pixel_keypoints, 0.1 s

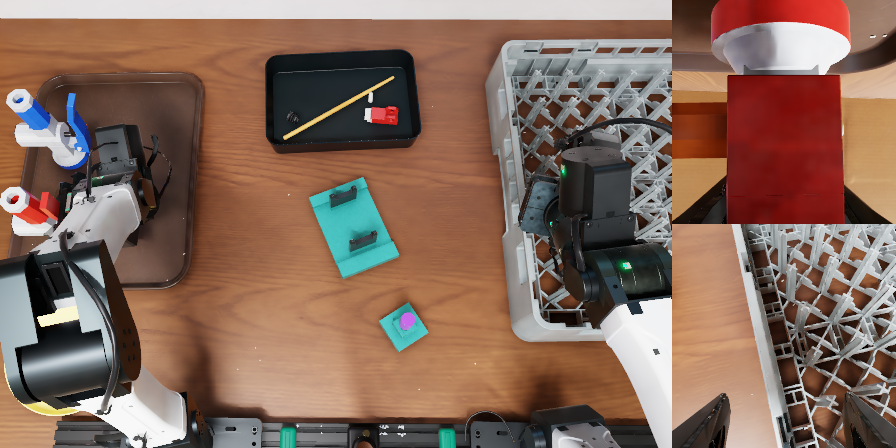R 292 -45 746, 17 -39 90, 97 21 -9, 52. L -424 -2 846, -86 17 48, 2 95 -30, 37. Camera 898, 0 -34 -94

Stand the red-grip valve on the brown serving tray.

R738503500689440500748458500 L276484509222516514225497502
